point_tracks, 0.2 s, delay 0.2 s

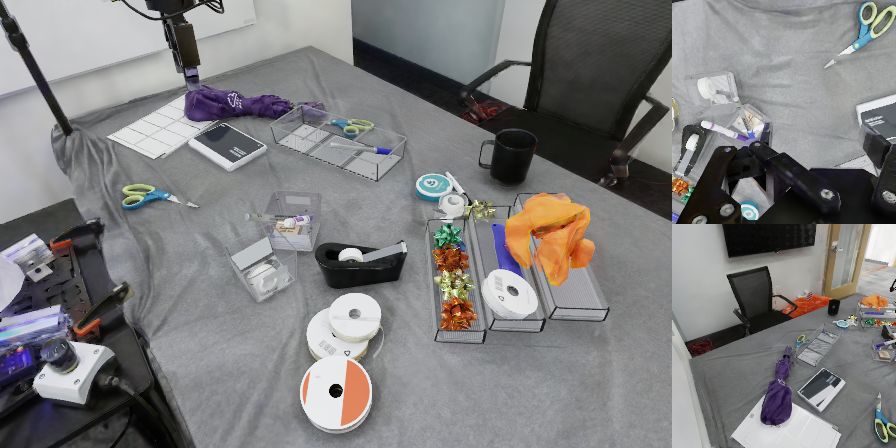R -248 -242 734, 1 77 64, -44 -58 69, 86. Camera 612, -7 -74 -67
0: (170.7, 2.3, 0.657)
1: (195.5, 91.7, 0.698)
2: (182.2, 69.8, 0.770)

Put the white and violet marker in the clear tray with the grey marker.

0: (228.5, 56.9, 0.641)
1: (257.9, 137.3, 0.699)
2: (229.5, 123.6, 0.739)
